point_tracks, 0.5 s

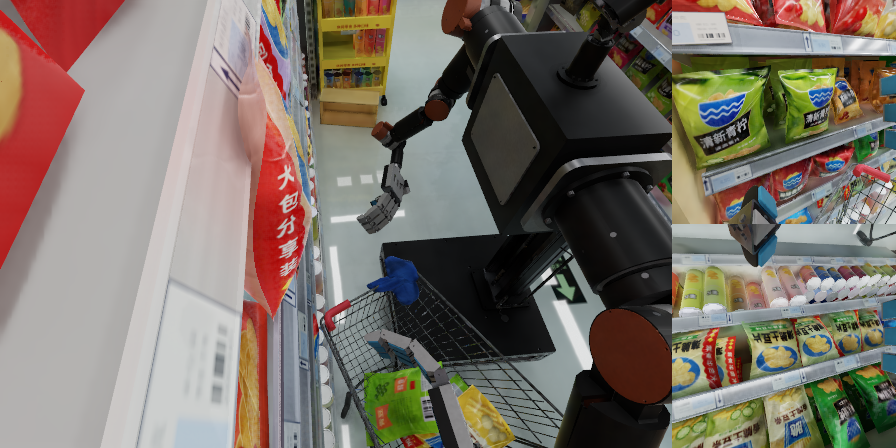R 132 -65 1398, -80 29 52, 42 -34 84, 141, tips -101 -34 150, -163 -199 128, -135 -220 124, -105 -237 123. L 89 351 632, -92 29 26, -23 -94 25, 144, tips -105 35 147, -157 205 127, -127 221 126, -95 234 127. Camera 583, 0 -57 -83
0: (397.6, 197.1, 1.336)
1: (362.6, 213.9, 1.331)
2: (376.8, 201.4, 1.466)
3: (-0.101, -0.034, 0.150)
4: (-0.163, -0.199, 0.128)
5: (-0.135, -0.220, 0.124)
6: (-0.105, -0.237, 0.123)
10: (455.5, 413.5, 0.601)
11: (374.7, 375.0, 0.652)
12: (399.4, 476.3, 0.612)
13: (-0.105, 0.035, 0.147)
14: (-0.157, 0.205, 0.127)
15: (-0.127, 0.221, 0.126)
16: (-0.095, 0.234, 0.127)

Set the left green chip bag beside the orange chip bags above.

0: (385.1, 211.2, 1.328)
1: (351.5, 231.4, 1.329)
2: (363.0, 208.4, 1.453)
3: (-0.102, -0.034, 0.150)
16: (-0.095, 0.235, 0.127)
